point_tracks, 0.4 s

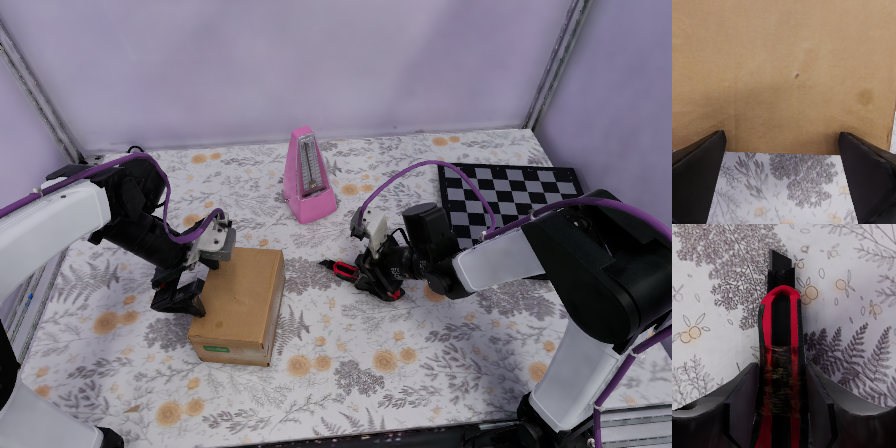R 51 100 826, -74 8 67, 45 -69 57, 36. L -210 101 704, 62 52 59, -5 77 -63, 83. Camera 717, -1 -64 -77
0: (416.7, 276.7, 0.746)
1: (356.7, 287.5, 0.810)
2: (368.6, 265.6, 0.842)
10: (142.4, 250.1, 0.633)
11: (199.5, 314.1, 0.671)
12: (214.5, 259.7, 0.736)

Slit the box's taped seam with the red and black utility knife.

0: (406.2, 274.2, 0.671)
1: (349.4, 275.0, 0.755)
2: (355.4, 267.1, 0.765)
10: (147.9, 255.9, 0.658)
11: (198.9, 320.1, 0.695)
12: (215.2, 267.1, 0.762)
